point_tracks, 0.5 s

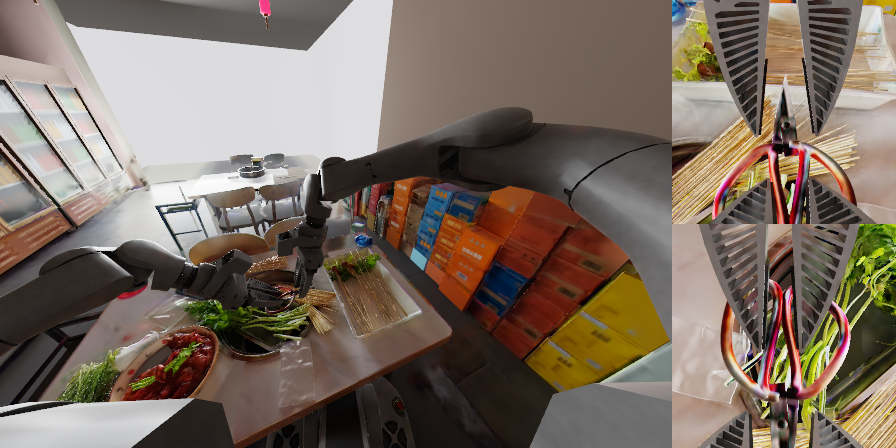R -117 210 607, -24 89 38, -46 -45 76, 39. L -178 227 578, 62 45 64, 46 46 -76, 20. Base. Camera 664, 0 -86 -51
0: (306.5, 258.5, 0.561)
1: (302.9, 295.8, 0.584)
2: (297.2, 282.7, 0.629)
10: (241.1, 288.9, 0.501)
11: (279.5, 302.8, 0.563)
12: (276.6, 292.8, 0.594)
base: (0.000, 0.000, 0.000)

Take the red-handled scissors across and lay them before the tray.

0: (306.7, 258.8, 0.562)
1: (302.0, 293.4, 0.594)
2: (298.4, 285.3, 0.622)
10: (241.1, 289.0, 0.501)
11: (278.8, 300.3, 0.570)
12: (277.3, 295.3, 0.586)
